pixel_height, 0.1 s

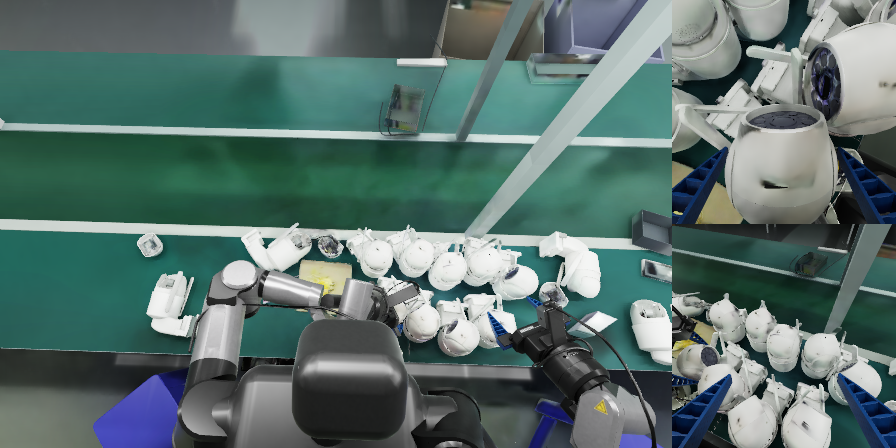R 409 891 193, -26 57 78, 94 -2 33, 101. L 156 1096 239, 46 87 20, 41 0 -91, 101. Camera 1243, 0 91 42, 100 0 0

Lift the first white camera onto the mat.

R511309352500500500498 L391309147500500500496
